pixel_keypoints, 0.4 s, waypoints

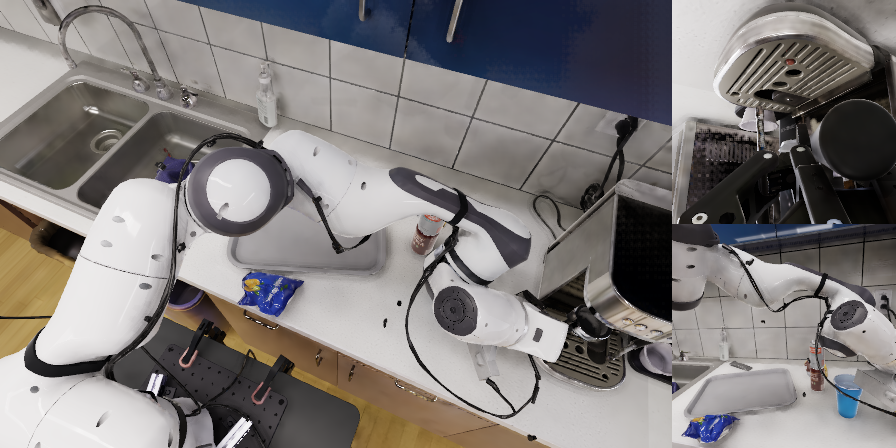R 433 208 744, 77 24 60, -15 -83 54, 26. Camera 1003, 0 -54 -84

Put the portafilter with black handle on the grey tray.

R680694423710693453703677434
